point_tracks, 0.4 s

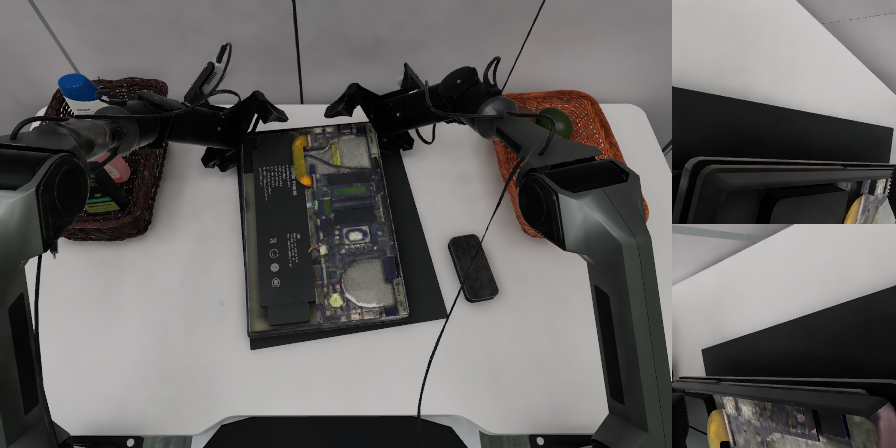R 27 -173 825, -71 7 70, 65 43 63, 100. L -130 -156 818, 57 -5 82, 65 -58 -49, 100. Camera 688, 0 -49 -87
0: (406.2, 111.8, 0.741)
1: (329.0, 108.0, 0.787)
2: (371.3, 145.3, 0.862)
10: (208.5, 127.9, 0.720)
11: (282.6, 112.3, 0.789)
12: (244.2, 158.1, 0.847)

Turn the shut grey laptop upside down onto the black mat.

0: (405.5, 101.8, 0.725)
1: (326.3, 99.7, 0.770)
2: (369.5, 138.3, 0.845)
10: (205.5, 119.4, 0.706)
11: (281.6, 105.9, 0.775)
12: (242.2, 152.7, 0.833)
